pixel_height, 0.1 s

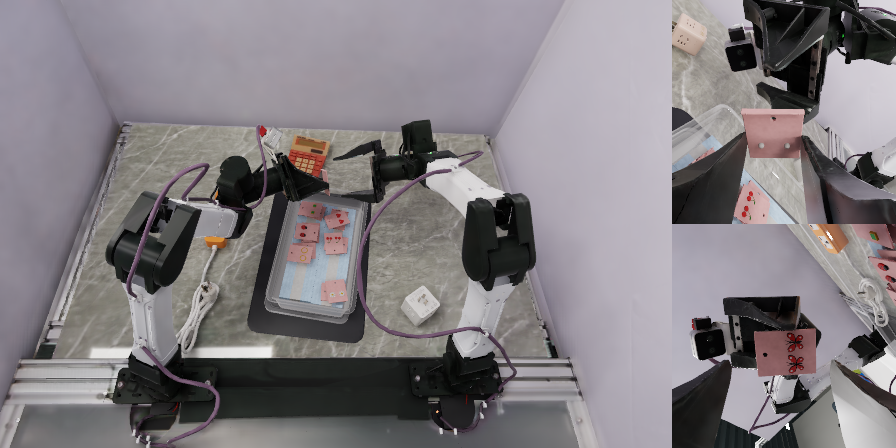R 66 730 593, -89 44 16, 22 69 -69, 78. L 12 727 575, 92 -10 38, 21 -69 -69, 43. Camera 933, 6 84 54, 100 -7 0

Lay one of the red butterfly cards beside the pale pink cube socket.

R341178203499497502501 L318180211496499500495
